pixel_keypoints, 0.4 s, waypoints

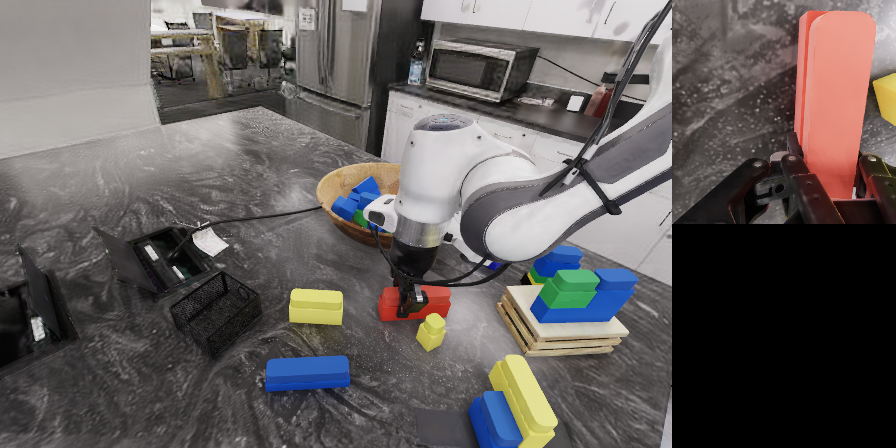R 122 151 605, -4 81 58, 10 58 -81, 32. Camera 496, 5 -81 -58

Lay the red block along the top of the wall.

R607470373588554369592567409
